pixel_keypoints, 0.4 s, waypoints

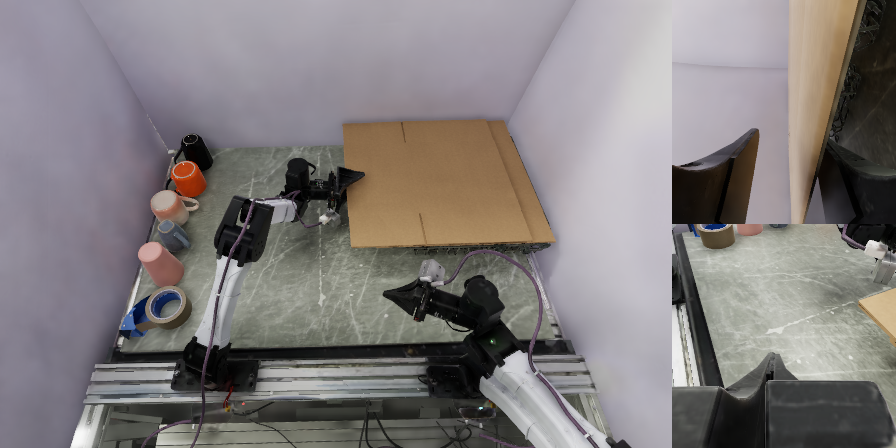R 118 156 832, -92 -28 27, 39 -77 51, 0. L 69 -122 1083, 100 3 -2, 0 55 83, 47. Camera 956, 0 -55 -83

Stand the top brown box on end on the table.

L483435505524439488524432524
